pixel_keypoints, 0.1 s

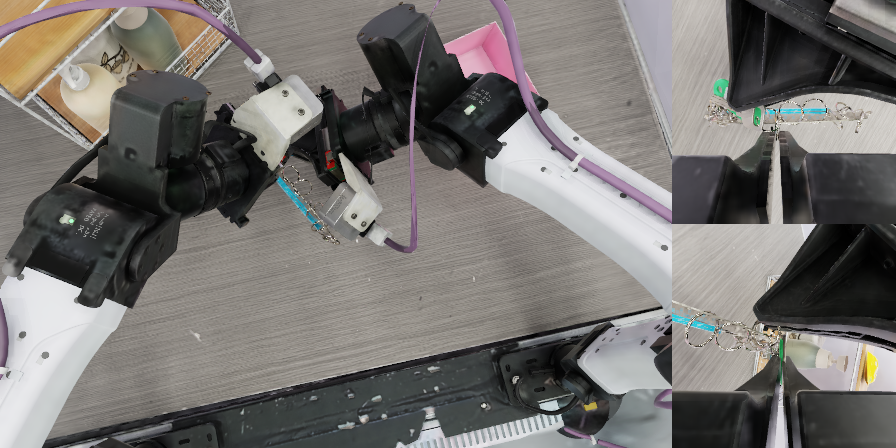R -64 -94 571, -87 31 38, -48 -35 -81, 4. L -76 -60 562, 53 -32 79, 65 75 -13, 2. Camera 764, 0 -18 -98

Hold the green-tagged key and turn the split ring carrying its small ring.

R557320496466387492456375498 L347483513437437500426419499
